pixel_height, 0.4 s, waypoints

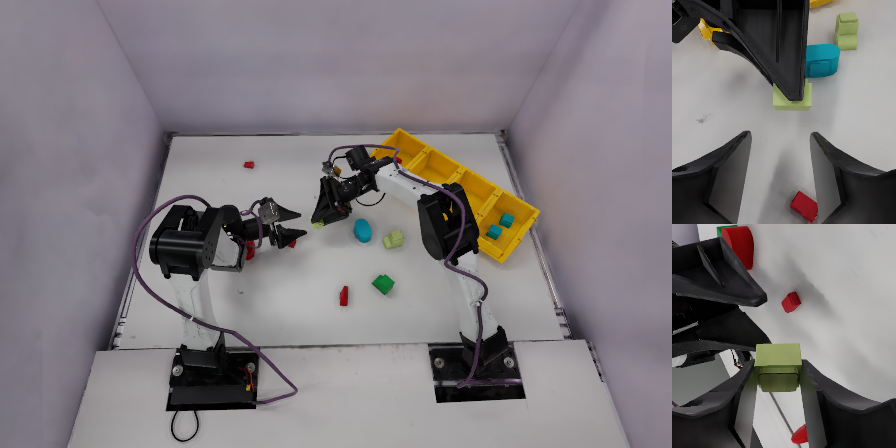R -38 856 530, -84 52 -18, 48 85 22, 31. L -89 860 518, 94 3 33, 32 9 -94, 50. Camera 931, 1 86 51, 100 -1 0

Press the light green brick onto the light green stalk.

R342210112507501480469 L288225083499505521501
